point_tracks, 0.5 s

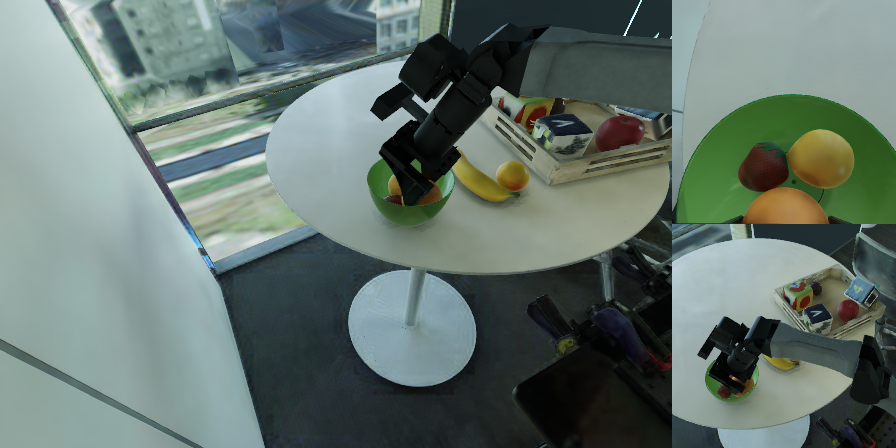R 149 -54 582, -33 46 82, 61 -56 56, 65. Camera 457, -9 -69 -72
0: (463.8, 149.5, 0.484)
1: (408.3, 206.4, 0.558)
2: (430.7, 181.7, 0.606)

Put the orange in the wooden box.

0: (494.2, 75.3, 0.399)
1: (405.3, 130.7, 0.472)
2: (429.9, 108.8, 0.518)
